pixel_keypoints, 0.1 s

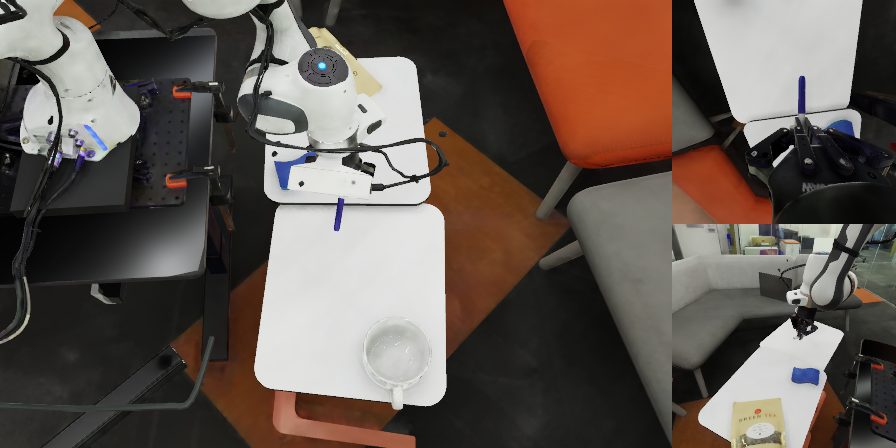R 13 -67 1125, 9 45 89, -98 -13 17, 10. Camera 1098, 0 -46 -89

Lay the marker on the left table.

R491365513503424509494423507
